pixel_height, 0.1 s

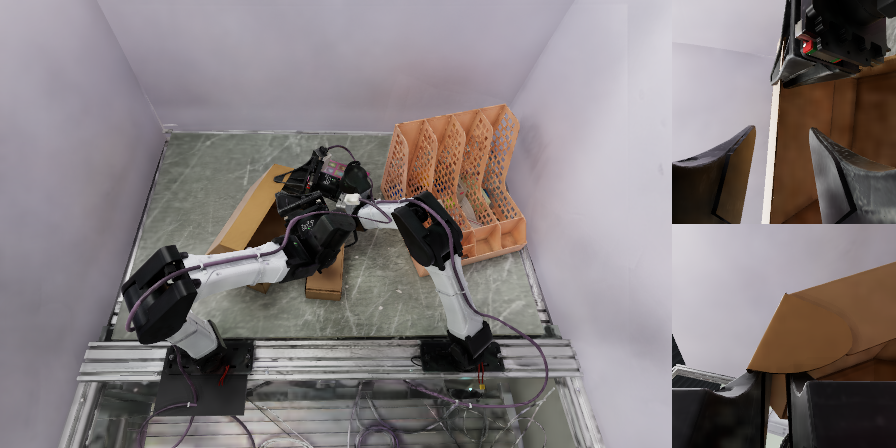R -114 727 571, -95 -22 24, -21 98 5, 12. L -90 714 493, -30 16 94, 32 95 -6, 49. Camera 943, 3 85 52, 100 -4 0

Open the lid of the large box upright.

R281182204498500497499 L287203228500501500501
